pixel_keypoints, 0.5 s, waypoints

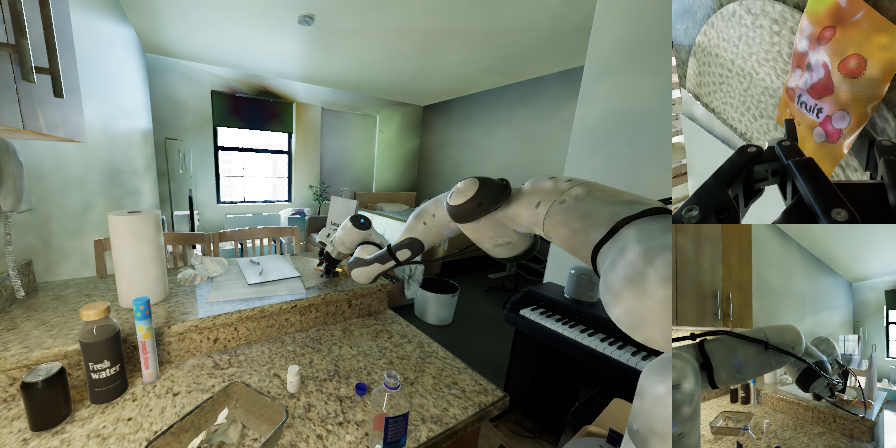R -57 184 1083, -38 55 74, 33 83 -45, 44. Camera 540, 3 -98 -19

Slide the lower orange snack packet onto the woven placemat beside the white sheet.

R495546521483558519487578519
